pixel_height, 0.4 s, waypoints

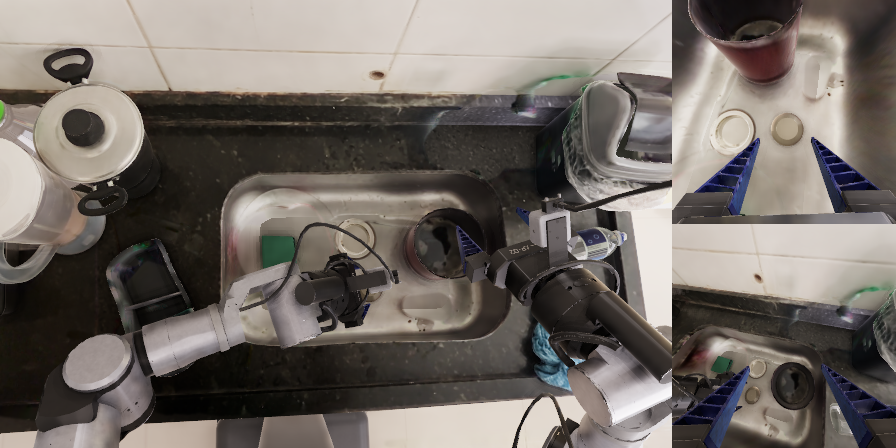R 312 661 136, -25 61 75, 95 2 30, 103. L 160 944 51, 59 80 14, 23 0 -97, 76. Camera 1004, 11 98 19, 99 -11 0

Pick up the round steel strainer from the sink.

L367287013500501500499
